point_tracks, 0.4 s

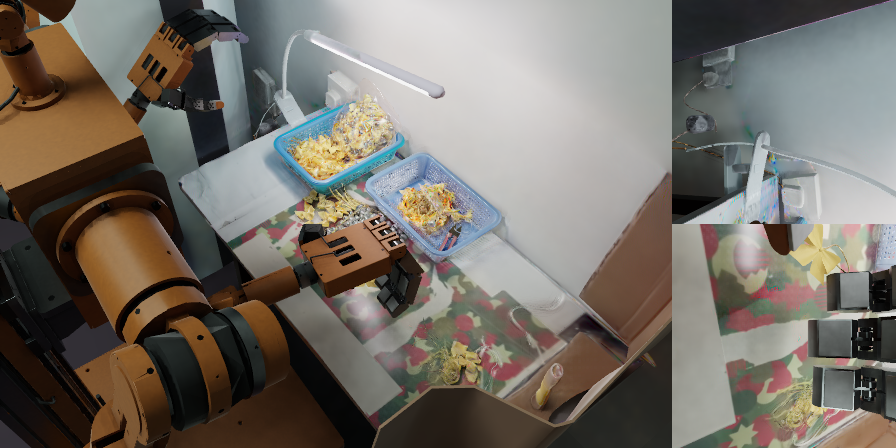R 57 118 1162, 1 72 70, -89 -31 33, 32, tips -132 -56 129, -140 -99 124, -107 -119 125, -86 -144 112. L -292 -341 1446, 46 26 85, 1 -96 29, 121, tips -131 38 143, -217 178 106, -192 209 104, -161 232 94. Camera 1049, 0 -65 -76
0: (366.5, 241.4, 1.078)
1: (377.2, 288.7, 1.153)
2: (353.2, 279.6, 1.170)
3: (-0.132, -0.056, 0.129)
4: (-0.140, -0.099, 0.124)
5: (-0.107, -0.119, 0.125)
6: (-0.086, -0.144, 0.112)
10: (182.9, 59.3, 1.344)
11: (218.1, 58.5, 1.467)
12: (214.1, 110.0, 1.425)
13: (-0.131, 0.038, 0.143)
14: (-0.217, 0.178, 0.106)
15: (-0.192, 0.209, 0.104)
16: (-0.161, 0.232, 0.094)

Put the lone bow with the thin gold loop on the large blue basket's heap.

0: (368.5, 229.4, 1.067)
1: (378.7, 277.5, 1.143)
2: (354.8, 268.6, 1.160)
3: (-0.131, -0.056, 0.129)
4: (-0.141, -0.099, 0.124)
6: (-0.085, -0.144, 0.112)
10: (182.7, 59.3, 1.346)
11: (217.9, 58.5, 1.469)
12: (214.0, 109.9, 1.428)
15: (-0.191, 0.209, 0.105)
16: (-0.160, 0.232, 0.094)
